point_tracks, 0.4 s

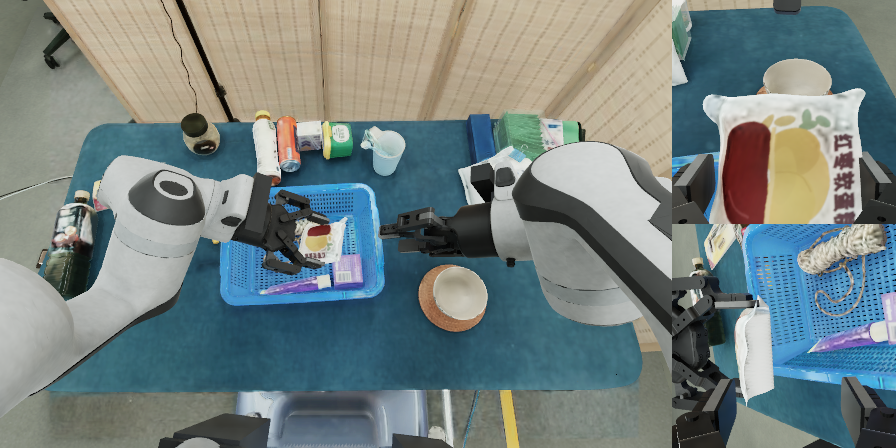R 100 24 568, -77 12 62, 61 39 69, 55. L -28 32 625, 85 28 45, -9 91 -39, 72. Camera 834, -1 -38 -92
0: (473.1, 231.4, 0.493)
1: (385.8, 230.3, 0.542)
2: (408.6, 247.1, 0.594)
10: (256.2, 222.7, 0.571)
11: (317.2, 266.7, 0.607)
12: (323.0, 218.2, 0.643)

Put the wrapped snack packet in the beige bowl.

0: (464.7, 230.3, 0.494)
1: (378.1, 228.3, 0.543)
2: (401.2, 245.6, 0.594)
10: (264.3, 218.4, 0.573)
11: (324.2, 264.1, 0.605)
12: (331.6, 215.8, 0.641)
